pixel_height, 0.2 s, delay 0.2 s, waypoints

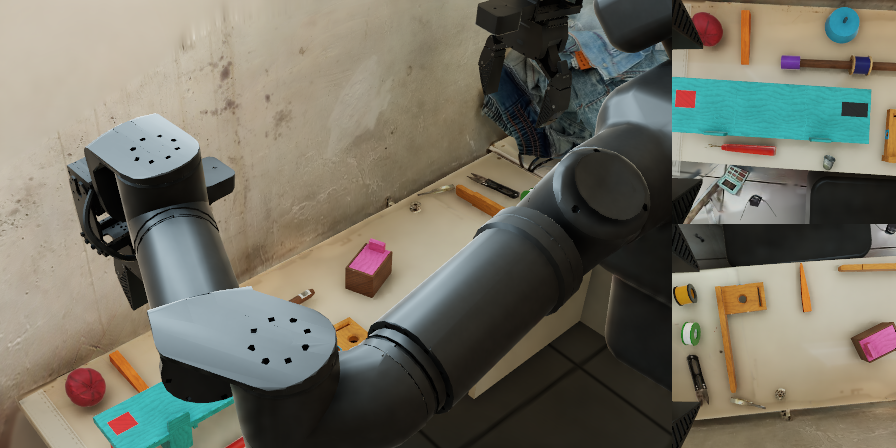R 277 684 1154, -9 100 0, -58 -5 81, 108. L -194 722 712, 0 100 4, 69 3 -72, 108. Camera 904, 0 61 79, 100 0 0

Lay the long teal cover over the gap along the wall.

R513118220500501501500 L189352140496503502500
